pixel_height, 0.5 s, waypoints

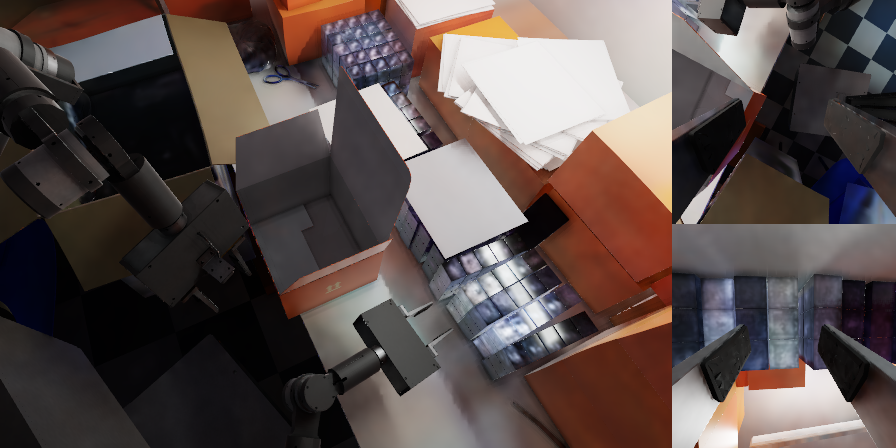R 204 871 233, 78 38 50, -54 -1 84, 56. L -173 646 228, 24 95 -19, -60 -1 -80, 66. Camera 958, 0 89 46, 100 0 0

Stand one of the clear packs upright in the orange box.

R445312083499509499498 L219298325499516496503
